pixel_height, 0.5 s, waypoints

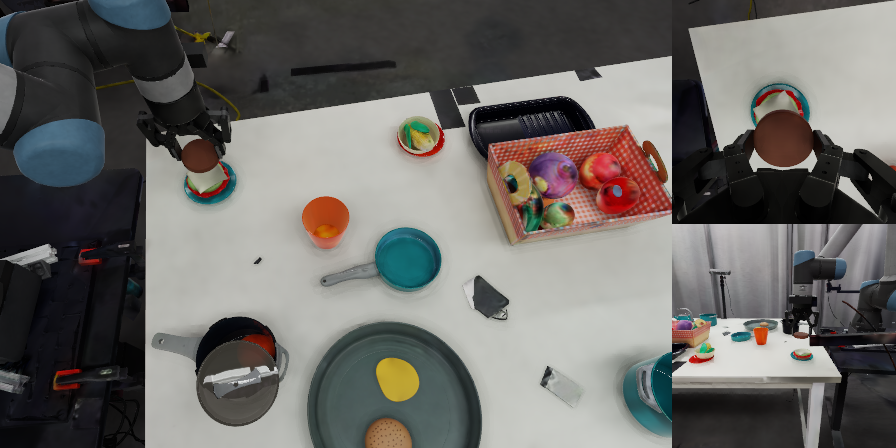R -234 596 443, 0 100 0, 100 0 7, 60. Camera 708, 0 89 45, 100 0 0

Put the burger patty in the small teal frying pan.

R297167121500526500460
